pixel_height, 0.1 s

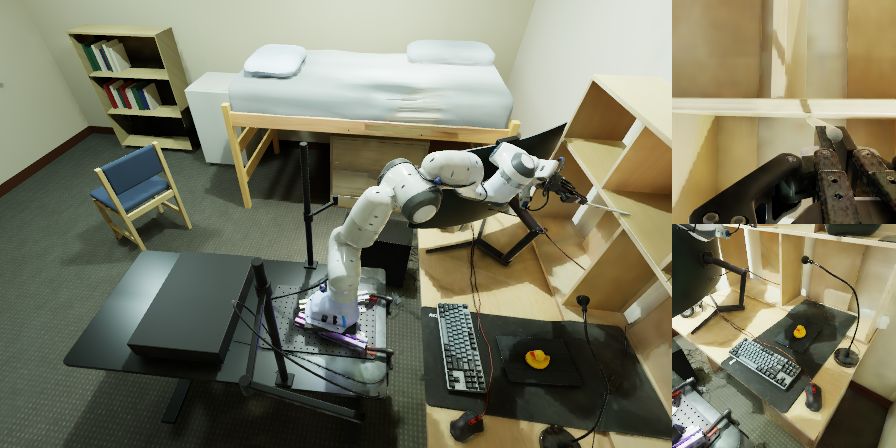R 849 718 902, 87 38 -33, 35 2 94, 8. Camera 1233, 0 68 74, 100 0 0

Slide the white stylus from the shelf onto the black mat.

R565203506502499505492
